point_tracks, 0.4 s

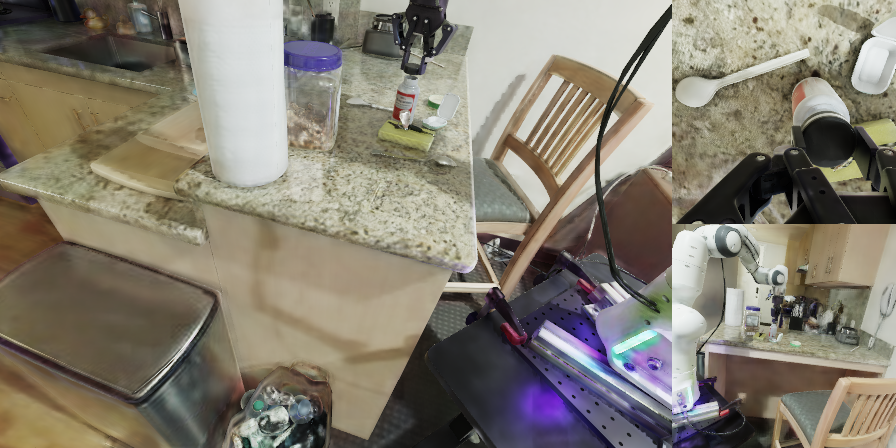R 170 -346 712, -9 74 67, 79 46 -41, 39. Camera 329, 8 -74 -66
0: (428.7, 0.8, 0.632)
1: (401.7, 62.7, 0.724)
2: (425.5, 69.9, 0.700)

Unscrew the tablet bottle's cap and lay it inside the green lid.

0: (433.1, -5.6, 0.621)
1: (413.4, 60.6, 0.705)
2: (421.7, 62.8, 0.697)
